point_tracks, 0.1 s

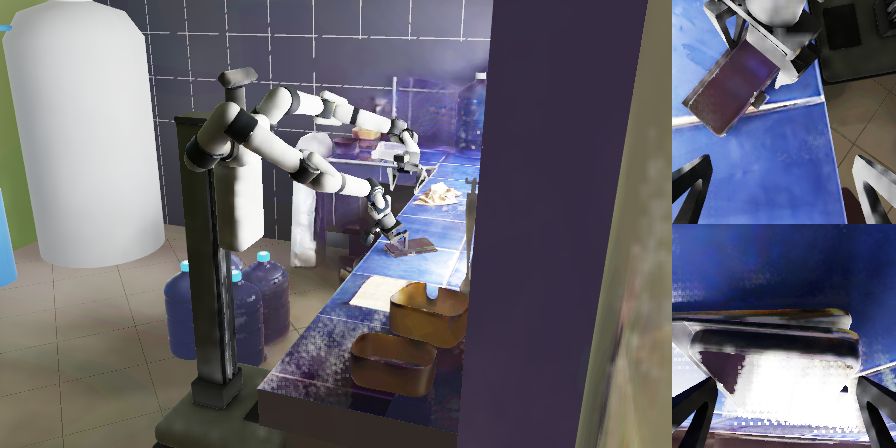R 218 68 2129, 46 76 46, -34 -33 88, 86. L 241 -124 2185, -24 97 -9, -86 -17 47, 89. Camera 819, 0 -94 -34
0: (384.2, 217.1, 2.073)
1: (405.8, 249.1, 2.082)
2: (392.4, 238.2, 2.175)
10: (411.6, 156.7, 2.195)
11: (389.9, 186.9, 2.211)
12: (418.2, 191.3, 2.159)

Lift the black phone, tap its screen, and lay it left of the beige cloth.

0: (383.0, 210.3, 2.062)
1: (404.8, 242.7, 2.069)
2: (391.3, 232.1, 2.164)
10: (411.6, 156.7, 2.195)
11: (389.8, 186.9, 2.211)
12: (418.2, 191.3, 2.159)
